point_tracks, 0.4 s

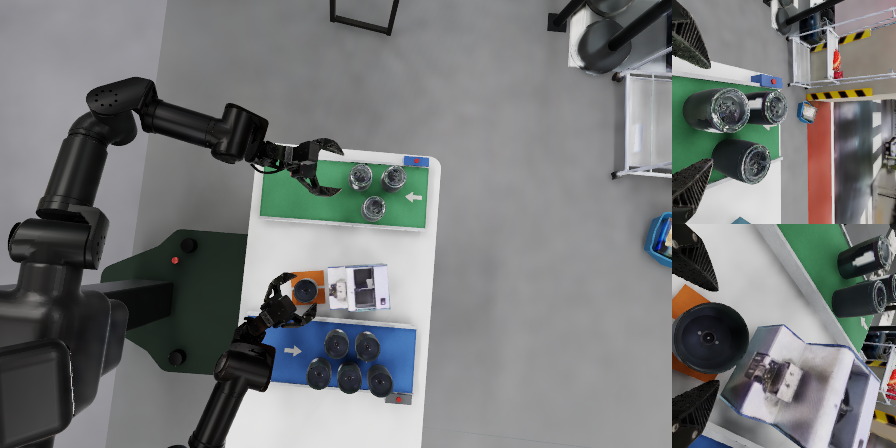R -79 188 1208, 58 -36 73, 58 81 -7, 94. L 31 -144 1141, 82 12 56, -8 99 -8, 94. Camera 1283, -1 -8 -100
0: (282.4, 307.2, 1.120)
1: (298.7, 271.3, 1.212)
2: (320.6, 302.6, 1.204)
10: (310.7, 164.8, 1.074)
11: (345.4, 193.1, 1.136)
12: (348.7, 153.5, 1.145)

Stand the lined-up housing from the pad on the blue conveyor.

0: (282.4, 307.0, 1.120)
1: (298.7, 271.1, 1.211)
2: (320.6, 302.4, 1.204)
10: (312.5, 162.4, 1.077)
11: (347.1, 190.6, 1.139)
12: (350.3, 151.2, 1.149)
